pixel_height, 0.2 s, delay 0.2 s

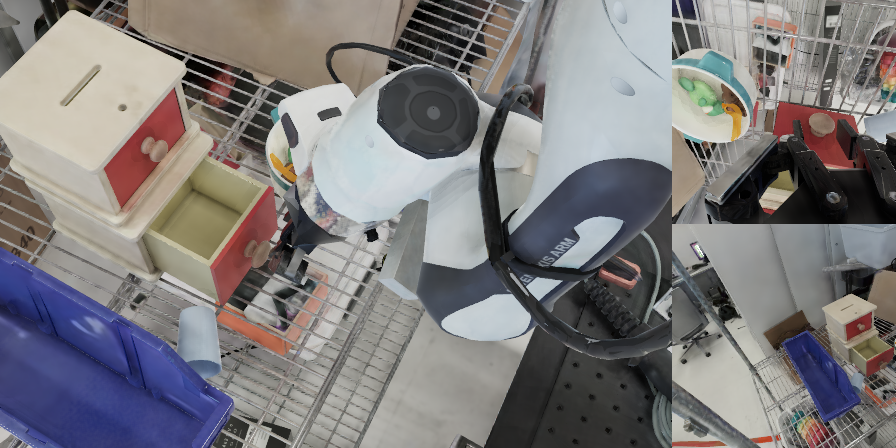R -50 767 426, -34 91 23, -34 11 -93, 39. Camera 864, 0 87 50, 100 0 0

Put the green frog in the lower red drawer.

R312186100509468477501
